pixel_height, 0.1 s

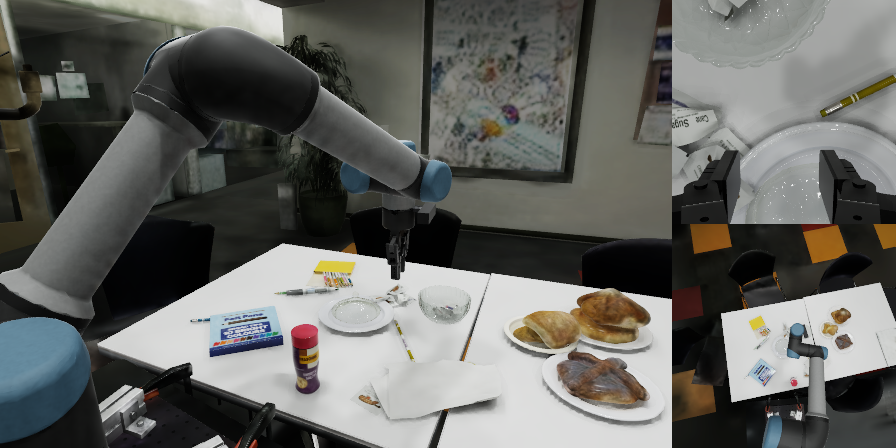R 139 392 932, 0 100 0, -38 0 -93, 40. Camera 517, -1 28 96, 100 3 0

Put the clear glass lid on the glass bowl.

R371271117501495499499
